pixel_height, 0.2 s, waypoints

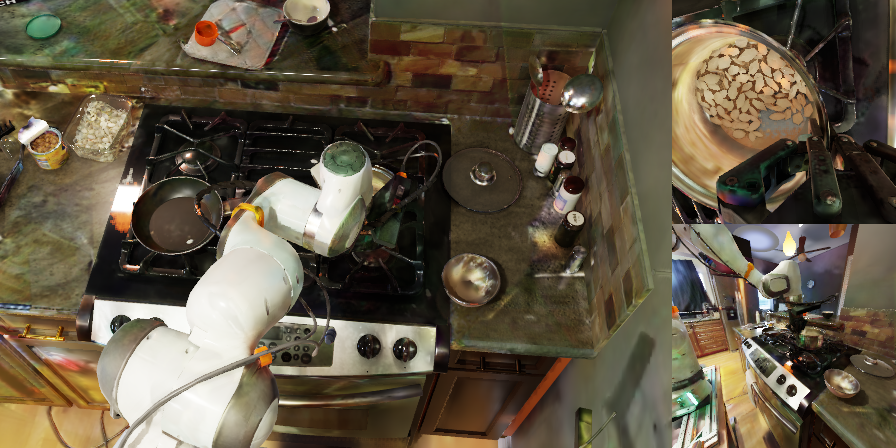R 27 1180 718, 6 98 18, -27 19 -94, 8. Camera 1551, -1 85 53, 100 1 0

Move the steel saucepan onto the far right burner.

R353230370500505500492
